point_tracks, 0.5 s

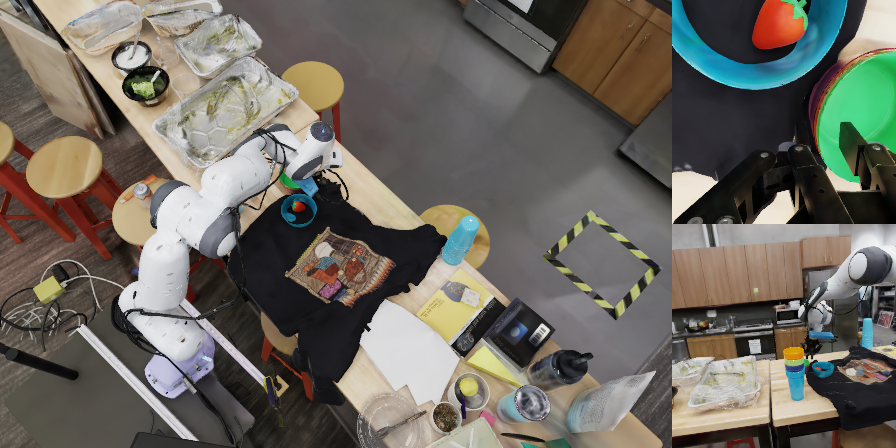R -96 -148 1616, -17 33 93, -74 -67 10, 29. Camera 1449, 1 -47 -89
0: (312.7, 165.8, 1.504)
1: (313.5, 185.8, 1.613)
2: (303.2, 176.5, 1.618)

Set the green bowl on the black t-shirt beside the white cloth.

0: (312.3, 166.3, 1.520)
1: (314.0, 187.0, 1.627)
2: (303.7, 177.8, 1.634)
